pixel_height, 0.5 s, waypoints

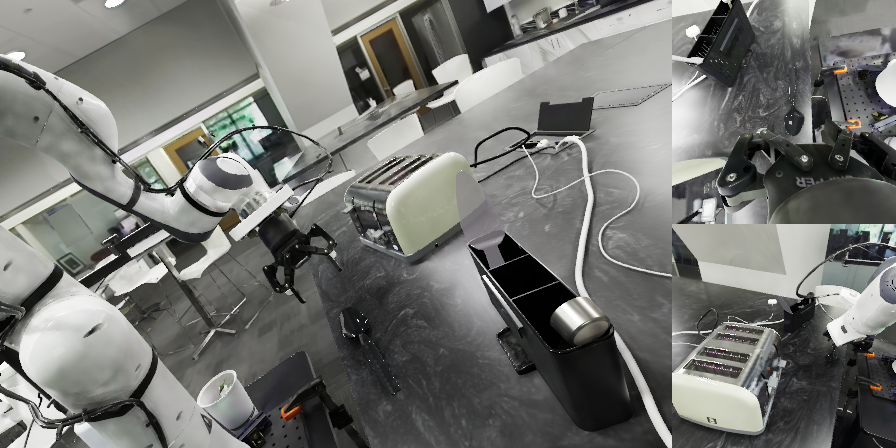R -188 296 612, 29 80 -52, -95 18 -26, 88. Camera 407, -16 30 94, 88 47 0

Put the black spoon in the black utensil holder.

R335303084500499500456
